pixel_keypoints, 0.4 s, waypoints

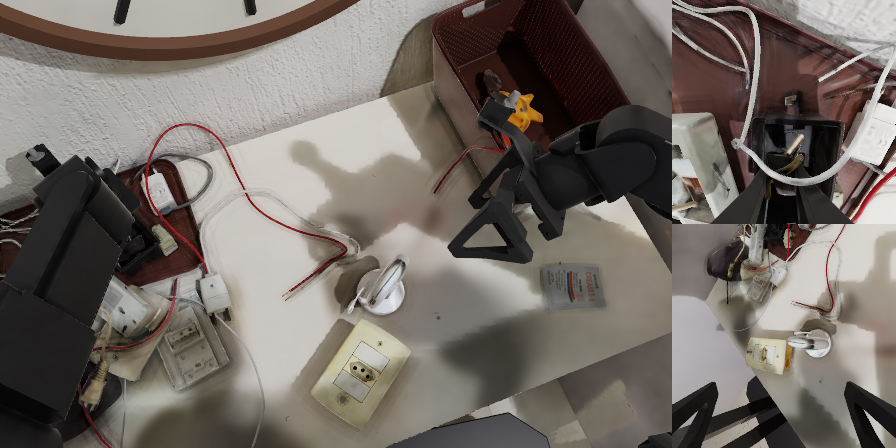R 142 -2 658, -71 40 58, 37 -49 79, 99. L -307 7 840, -13 25 96, 71 -66 27, 19. Base. Camera 834, 0 -38 -92

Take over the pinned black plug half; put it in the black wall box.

R743420498624542496647455501 L252472506280502502269517508 B500500500
